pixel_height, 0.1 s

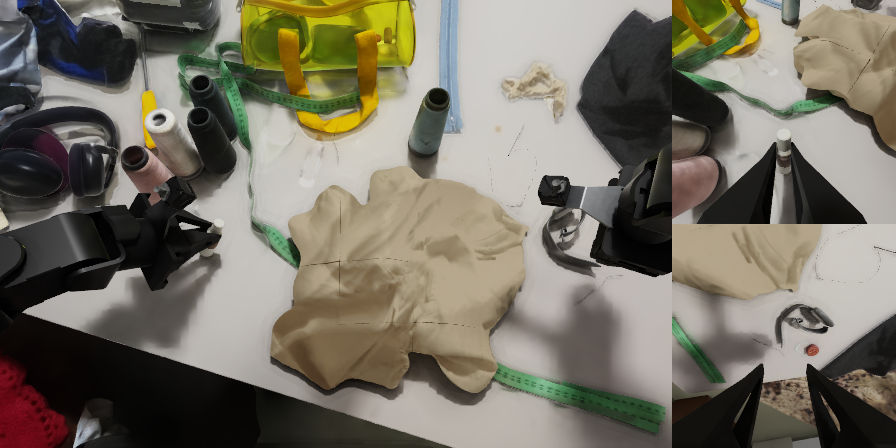R 319 529 182, 14 99 6, 36 -11 93, 49. L -176 581 211, 61 70 36, 52 0 -86, 16. Camera 632, -1 93 36, 100 1 0

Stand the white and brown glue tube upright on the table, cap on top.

R611241102500500500502 L203233054512499481492
